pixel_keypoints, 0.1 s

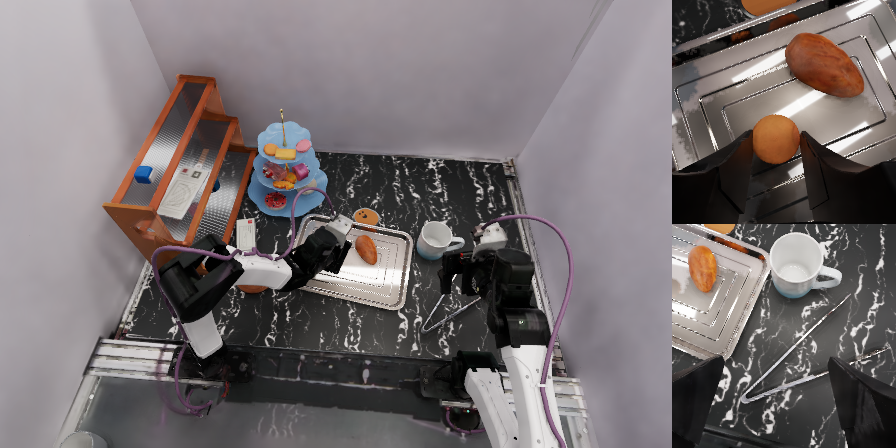R 290 104 861, -14 -40 91, 99 -11 10, 91. L 0 80 1048, 44 -28 85, 84 47 -28, 42. Camera 973, 2 -56 -83

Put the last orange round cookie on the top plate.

R650612500600571500647562500 L480562488509544489493530487
